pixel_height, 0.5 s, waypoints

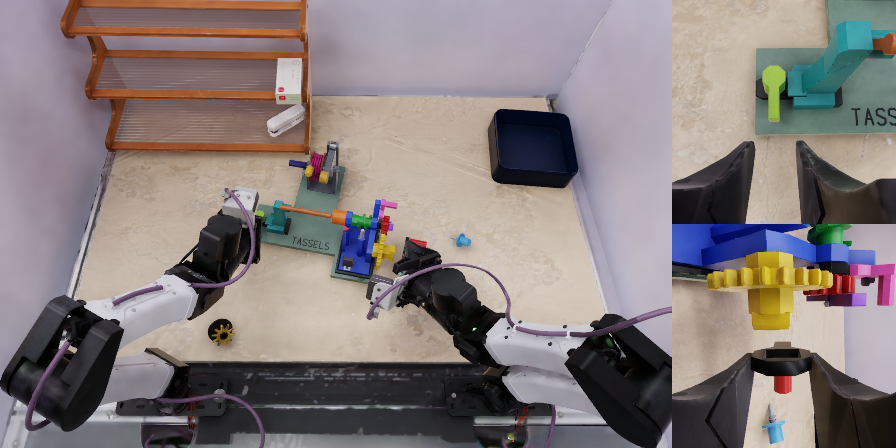R 152 882 416, -52 36 78, 11 -87 48, 40. L -168 893 467, 18 50 84, 98 -1 -21, 32. Camera 966, 1 88 48, 100 -1 0

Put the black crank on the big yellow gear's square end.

R404255082499499499460 L250234073500500500501
